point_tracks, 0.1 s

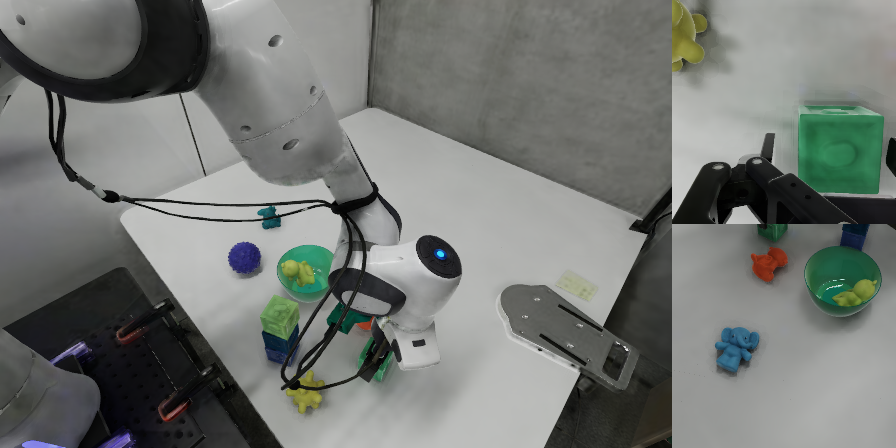R 78 272 681, -17 68 72, 54 -55 64, 82. Camera 706, 1 -73 -68
0: (391.3, 330.6, 0.595)
1: (362.2, 377.6, 0.649)
2: (385.3, 337.7, 0.714)

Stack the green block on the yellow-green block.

0: (391.9, 333.1, 0.601)
1: (365.3, 377.9, 0.659)
2: (386.2, 339.5, 0.719)
